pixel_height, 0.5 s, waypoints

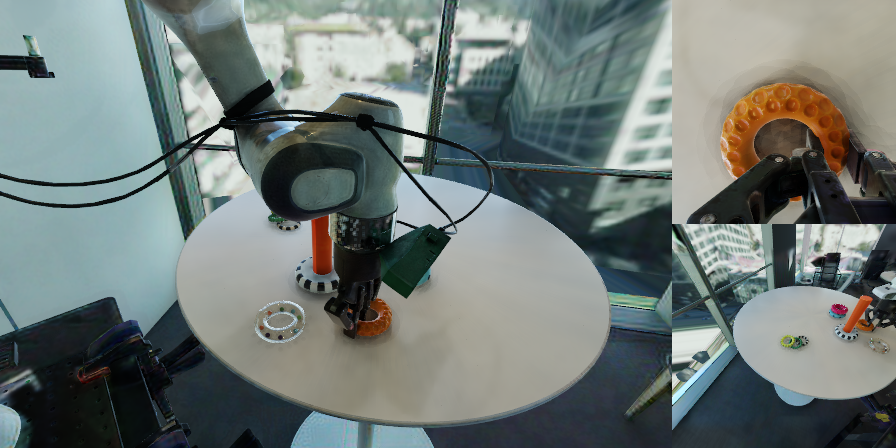R 35 404 396, 0 100 0, -57 0 -82, 21. Camera 417, 0 48 88, 100 -1 0

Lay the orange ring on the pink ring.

R375269092500502500479
